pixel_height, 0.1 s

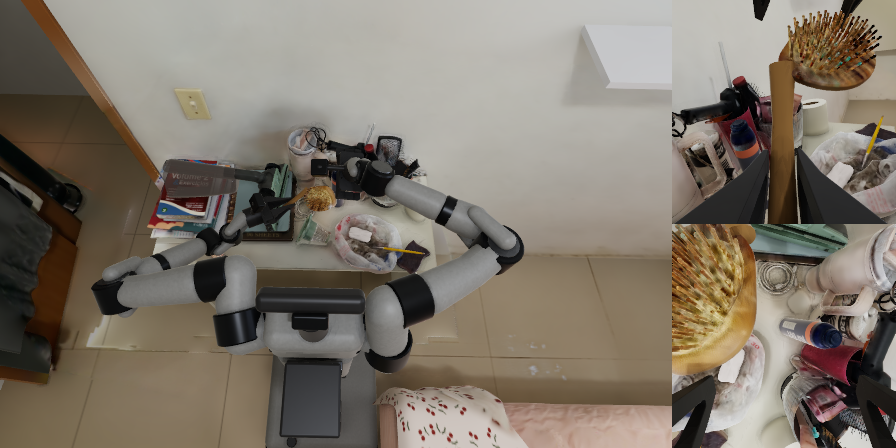R 25 878 604, -31 89 33, 1 -35 94, 90. L -122 954 572, 91 0 41, 40 19 -90, 18. Camera 1235, 1 88 47, 100 -1 0

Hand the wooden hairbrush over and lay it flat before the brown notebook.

R350177343502512515500 L290204282499500500482
